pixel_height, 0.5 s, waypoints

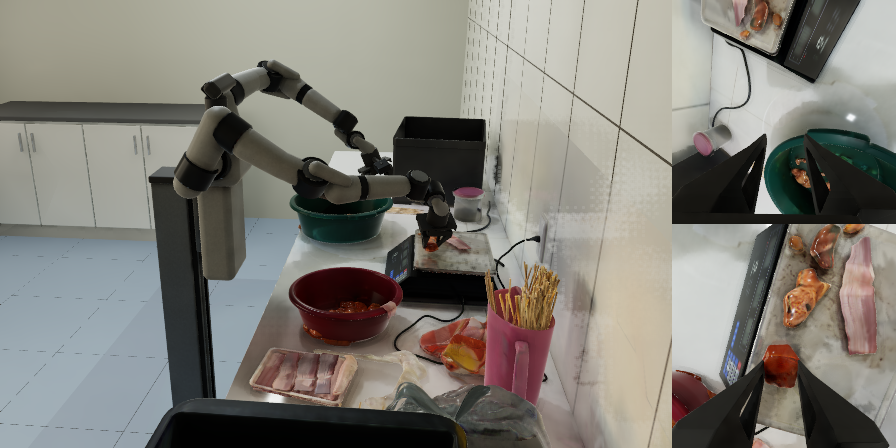R 270 708 1774, -8 92 38, 98 1 18, 37. L 155 638 2075, 39 92 -5, -89 36 -29, 44. Camera 847, 0 34 94, 100 0 0

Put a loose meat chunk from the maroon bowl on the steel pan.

R432246130500499498511 L384189209500500499501
